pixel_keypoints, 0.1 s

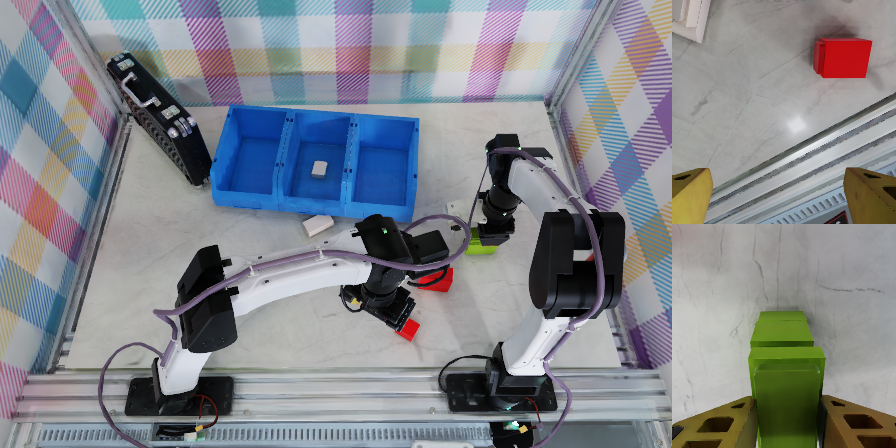R 316 17 995, 2 48 87, -4 -87 49, 31. L 71 154 849, 2 50 87, 84 46 -29, 68. Camera 950, -2 -50 -87

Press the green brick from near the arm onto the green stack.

R664470505649522511647510496 L543589500559645501520610499
